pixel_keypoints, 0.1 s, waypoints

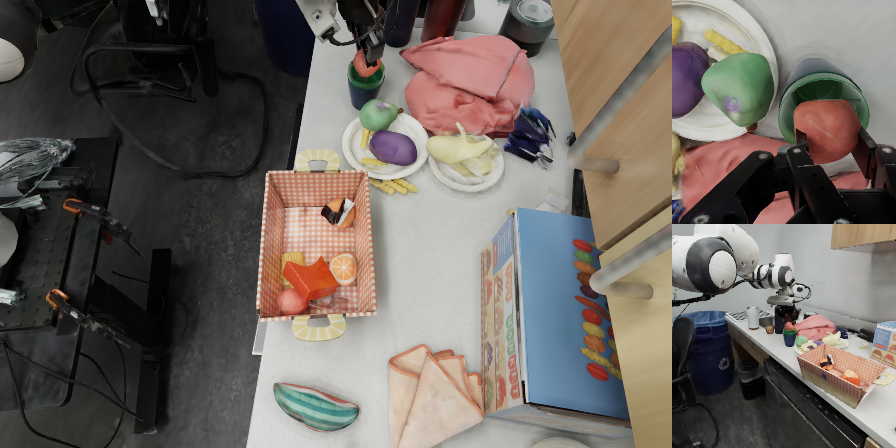R 60 -329 864, 17 38 91, -39 -82 42, 38. Camera 749, 2 -46 -89

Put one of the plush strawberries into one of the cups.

R523186518533264525528254507
